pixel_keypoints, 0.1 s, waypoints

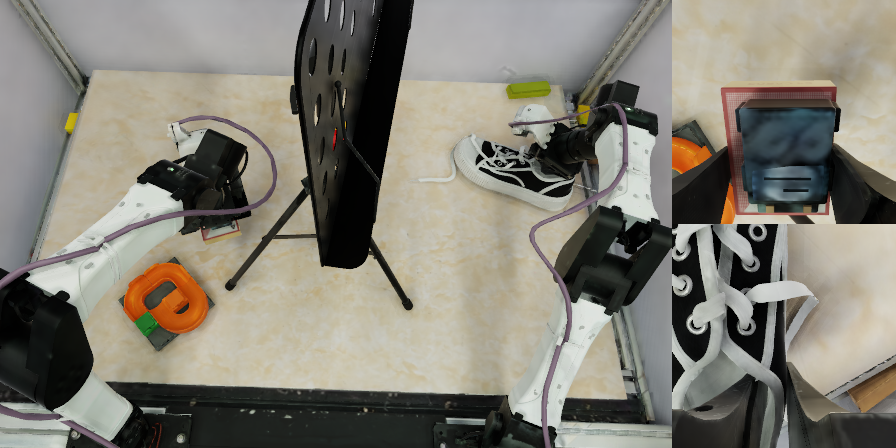R 431 -123 975, -29 1 96, 46 -87 15, 12. L -217 -18 865, -20 -7 98, 95 -28 17, 66. Camera 884, 1 -42 -91

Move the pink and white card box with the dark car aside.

R757397500708417501712404499 L369529446388512449363521458
